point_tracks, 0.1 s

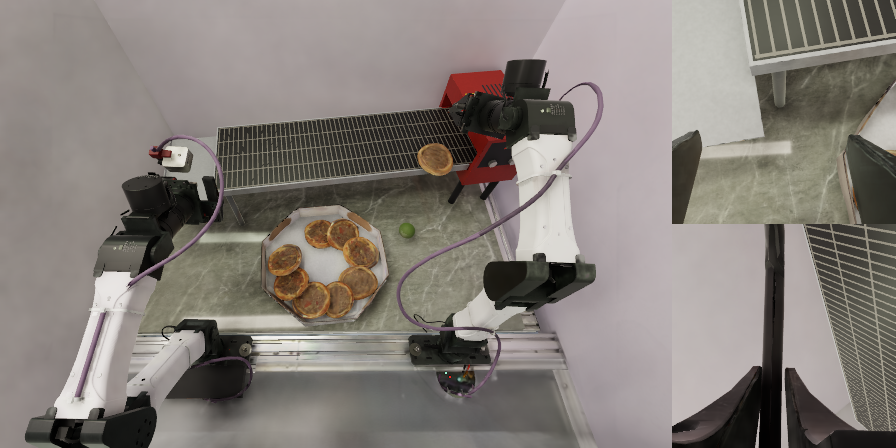R 276 -255 680, 2 -37 93, -23 90 36, 14. L -307 -57 692, 2 -55 84, 100 3 -1, 81. Camera 856, 1 -51 -86
0: (481.7, 112.1, 0.569)
1: (461.5, 102.8, 0.674)
2: (455.7, 118.6, 0.687)
10: (177.8, 228.4, 0.592)
11: (224.0, 199.7, 0.692)
12: (180.0, 198.4, 0.693)

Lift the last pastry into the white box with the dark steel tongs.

0: (482.6, 108.2, 0.577)
1: (458.1, 110.0, 0.691)
2: (455.1, 118.9, 0.695)
10: (177.9, 228.4, 0.592)
11: (224.0, 199.8, 0.692)
12: (180.2, 198.5, 0.693)
